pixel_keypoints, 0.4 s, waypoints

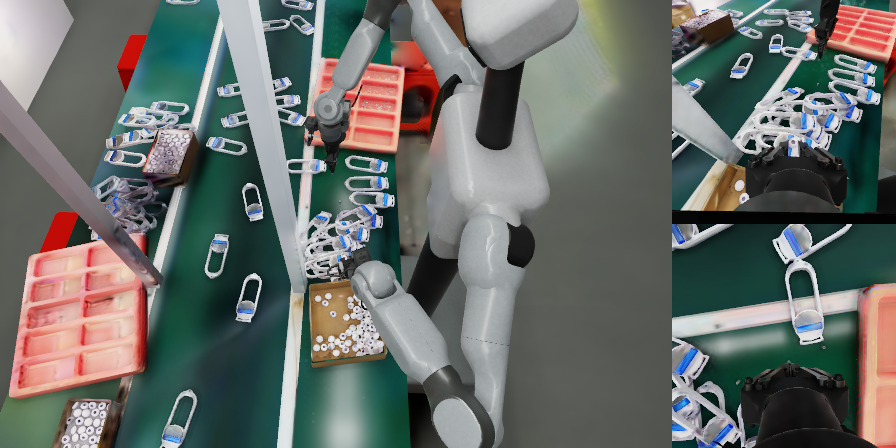R -11 -183 1533, 1 50 86, 15 -86 50, 3. L 26 101 1298, -24 -14 96, 93 -32 19, 17. Camera 1272, 0 -51 -86

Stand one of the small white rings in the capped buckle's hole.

R459377484461414487462409484 L518493568515484562507487565
